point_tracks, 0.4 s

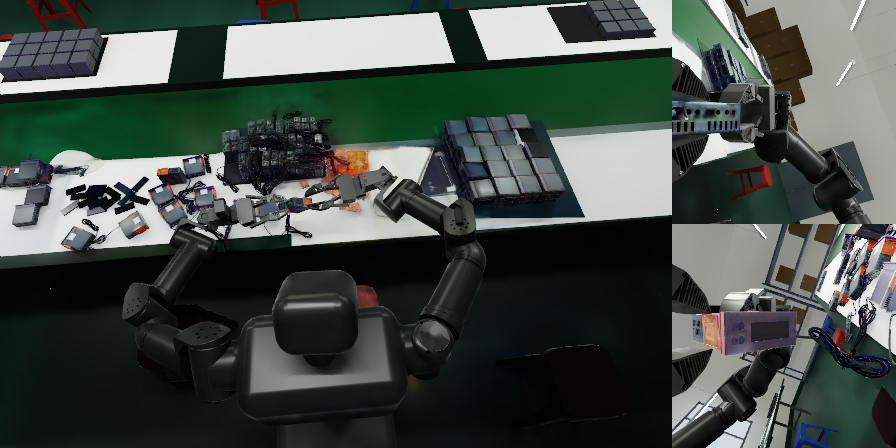R -81 -73 1178, -96 28 -4, 29 95 -14, 28. L -160 -57 1184, 98 -17 3, 17 97 -17, 28. Camera 1232, -2 -48 -88
0: (346.9, 189.5, 1.183)
1: (307.5, 193.1, 1.182)
2: (311.8, 207.7, 1.175)
10: (246.1, 212.3, 1.181)
11: (285.6, 213.1, 1.180)
12: (283.3, 198.3, 1.188)

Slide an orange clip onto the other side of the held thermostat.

0: (347.0, 189.4, 1.184)
1: (307.2, 191.5, 1.183)
2: (312.4, 209.3, 1.175)
10: (246.4, 212.6, 1.181)
11: (285.2, 209.2, 1.183)
12: (284.3, 203.0, 1.186)
